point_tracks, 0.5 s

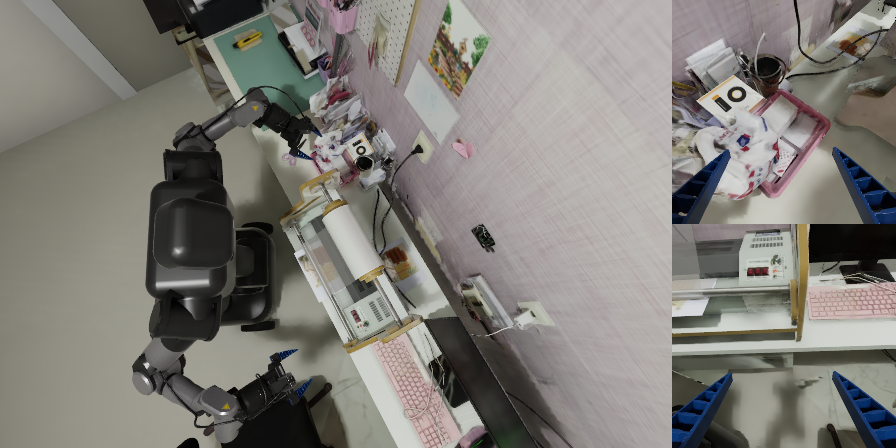R -115 476 1124, 68 -23 69, 47 86 -18, 101. L -84 -305 1323, 74 41 54, -33 91 -23, 101. Camera 1426, 0 -24 -97
0: (272.4, 386.4, 1.041)
1: (293.4, 349.4, 1.135)
2: (309.9, 383.3, 1.113)
10: (290.0, 129.7, 1.259)
11: (309.4, 160.0, 1.309)
12: (320.1, 133.6, 1.337)

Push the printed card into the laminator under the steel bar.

0: (291.2, 349.3, 1.096)
1: (303.0, 313.8, 1.190)
2: (321.6, 342.4, 1.190)
